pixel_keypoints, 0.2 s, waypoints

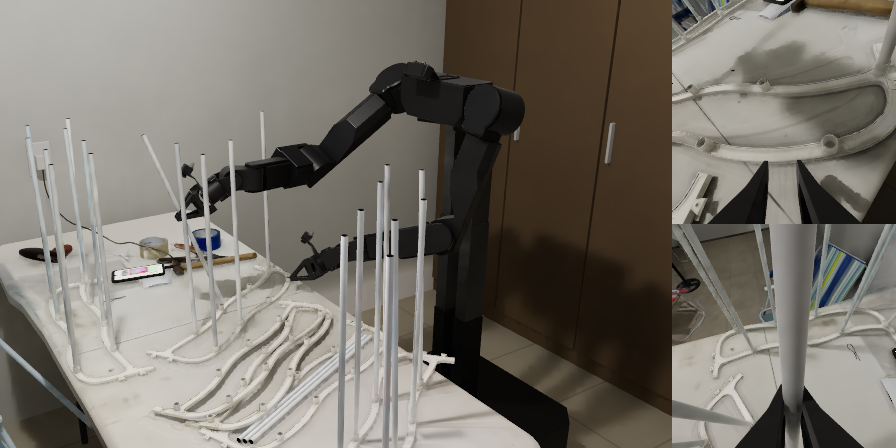R -413 -20 1859, -79 60 -12, -34 -27 90, 10. L -125 160 2119, -87 45 19, 19 -5 98, 22. Camera 921, 0 -94 -34

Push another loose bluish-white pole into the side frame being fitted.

R381449501346491504345489499 L493553500462578502457580498
